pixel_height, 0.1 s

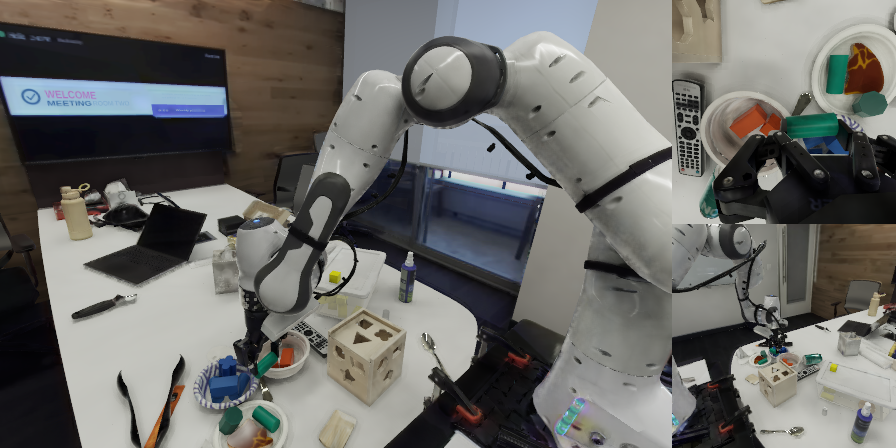R -147 565 594, 0 100 1, -59 1 -81, 61. Camera 669, 1 35 94, 100 -3 0

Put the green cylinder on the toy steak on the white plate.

R264382097500503500460
